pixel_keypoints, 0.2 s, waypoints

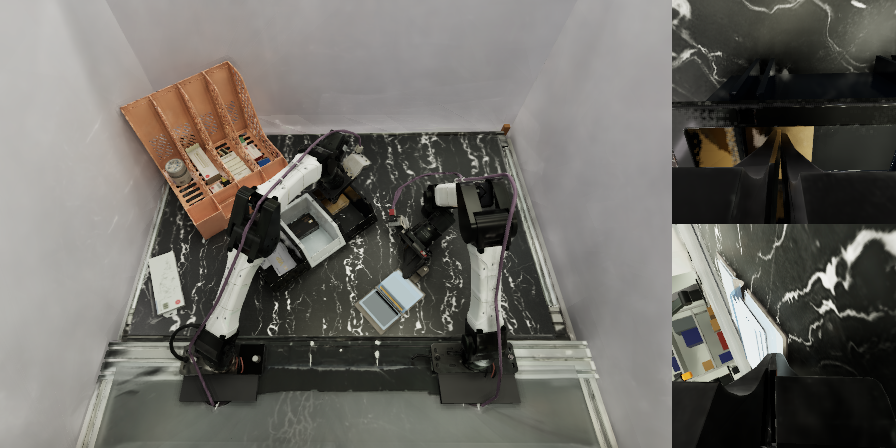R 189 134 1022, -69 69 19, 41 17 89, 0. L -1 -77 1126, 32 25 91, 61 68 -40, 0. Camera 962, -2 -51 -86

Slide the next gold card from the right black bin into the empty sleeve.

R600528503567572505569572505 L486442499502467499498460499
